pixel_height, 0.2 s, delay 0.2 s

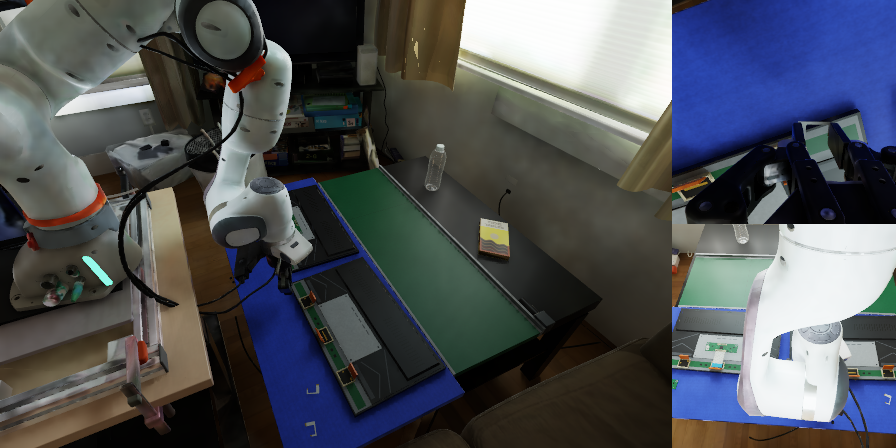R -132 769 620, 3 100 2, -8 -2 100, 27. Camera 856, 0 66 75, 100 0 0

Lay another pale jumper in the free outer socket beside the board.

R280268100498497503473
